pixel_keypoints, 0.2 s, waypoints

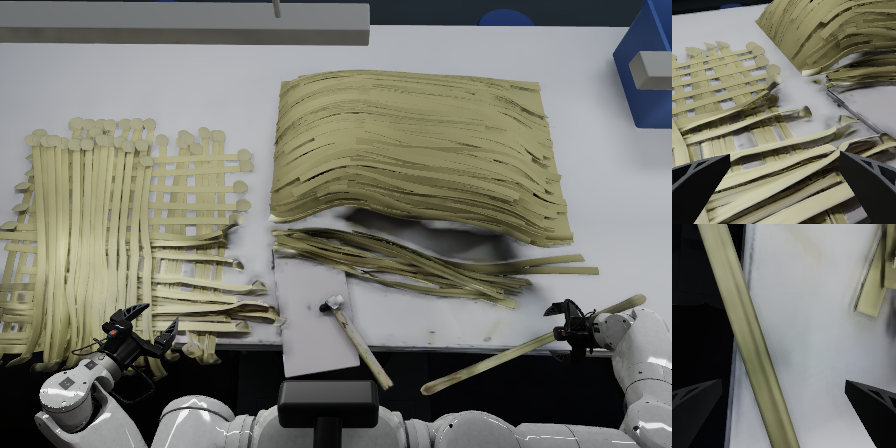R 575 289 1133, -25 25 93, -5 -97 25, 89. L -416 215 1010, 33 -47 82, 91 37 -16, 90. Camera 1200, -1 -40 -92

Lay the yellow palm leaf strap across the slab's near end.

R749653516727695506708636514
